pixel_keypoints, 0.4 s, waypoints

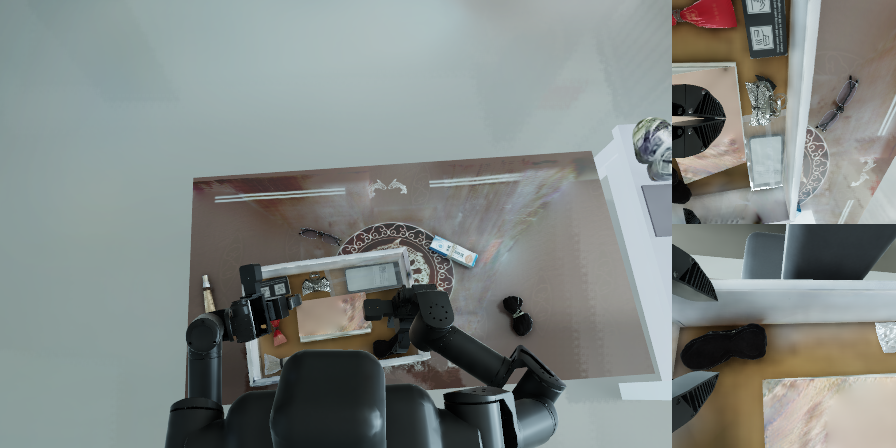R 165 323 1334, -15 64 75, -11 -77 63, 68. L -109 209 1312, 47 -7 88, 86 -21 -47, 0. Camera 1470, -1 -34 -94

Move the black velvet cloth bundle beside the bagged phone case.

R561647554559696551549661546 L436627500464611500458613500
